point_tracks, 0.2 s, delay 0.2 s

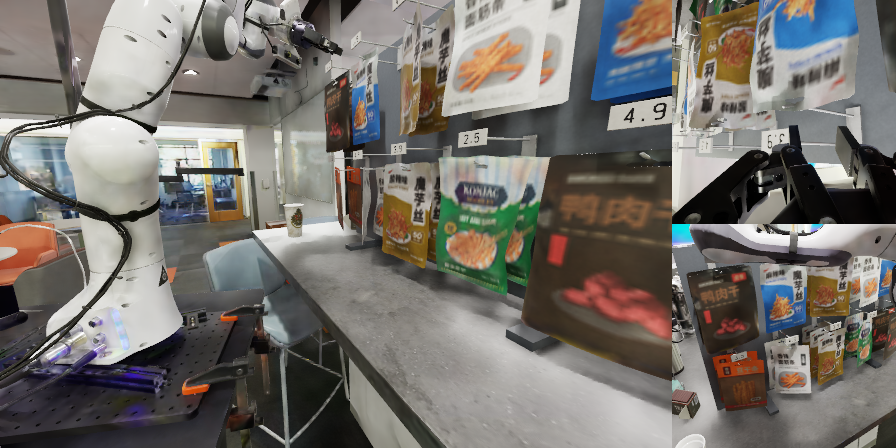R 1 -554 860, 79 54 -29, 45 -19 87, 34. Camera 291, -3 -98 -19
0: (307.5, 36.5, 0.895)
1: (332.4, 46.0, 0.837)
2: (340.0, 52.3, 0.883)

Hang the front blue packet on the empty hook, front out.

0: (295.2, 41.0, 0.887)
1: (319.1, 52.3, 0.830)
2: (327.2, 58.9, 0.879)
